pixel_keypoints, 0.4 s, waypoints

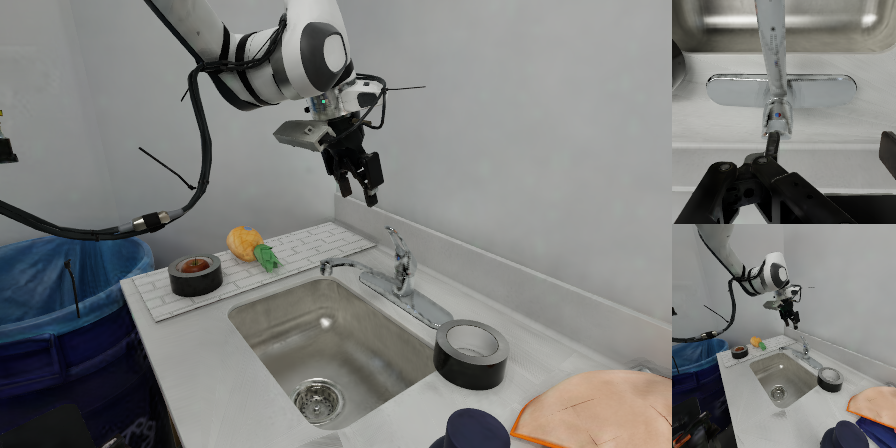R 44 -48 731, 25 83 49, -58 -28 77, 74. Camera 455, -1 -93 -37

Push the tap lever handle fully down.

R544384503573480512541462504
